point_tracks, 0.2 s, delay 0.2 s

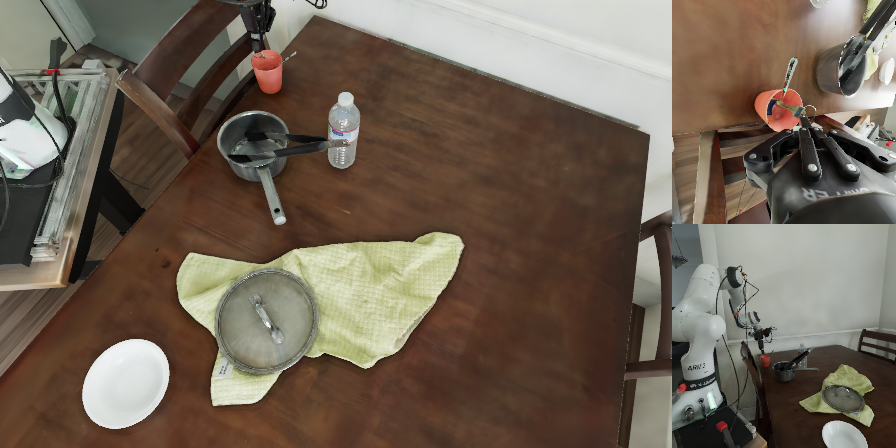R -184 -420 859, -14 86 49, -31 44 -85, 2. Camera 705, 3 -45 -89
0: (259.7, -14.1, 0.800)
1: (260.1, 45.9, 0.868)
2: (255.6, 46.1, 0.850)

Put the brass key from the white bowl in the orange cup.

0: (260.9, -6.5, 0.815)
1: (262.3, 51.9, 0.884)
2: (258.0, 52.3, 0.867)
